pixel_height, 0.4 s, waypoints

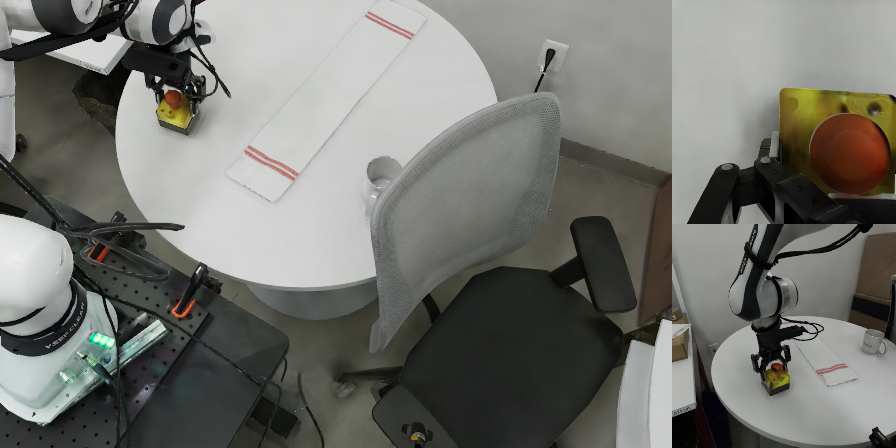R -364 1052 819, -13 95 -29, -95 -3 32, 76. Camera 1098, 0 90 45, 100 0 0

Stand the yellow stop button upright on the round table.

R176113031496499498460
